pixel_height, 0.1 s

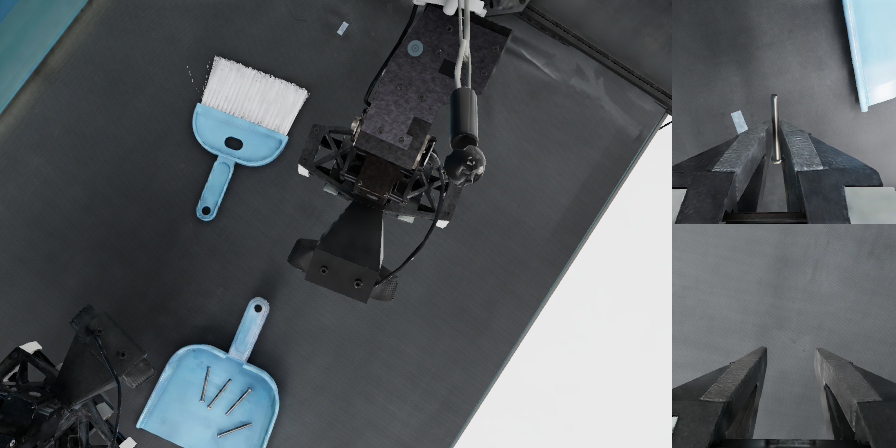R 41 612 108, 0 100 -1, -93 0 36, 25. L -272 667 -120, 1 100 3, 72 1 -69, 2. Camera 713, 0 99 11, 100 0 0

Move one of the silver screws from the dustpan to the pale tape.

R373189101500500500501 L085398035498499500498
